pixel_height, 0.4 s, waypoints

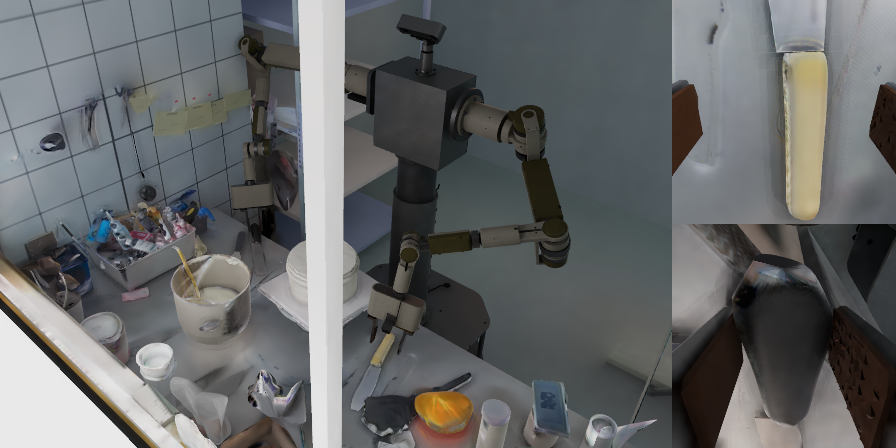R -307 1348 1949, 7 94 -33, 98 0 18, 38. L 144 1284 1276, -17 98 -12, -89 -10 44, 77. Camera 1366, 0 56 83, 100 0 0

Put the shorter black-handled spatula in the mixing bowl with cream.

R255225037500500500462 L386343082500500500499
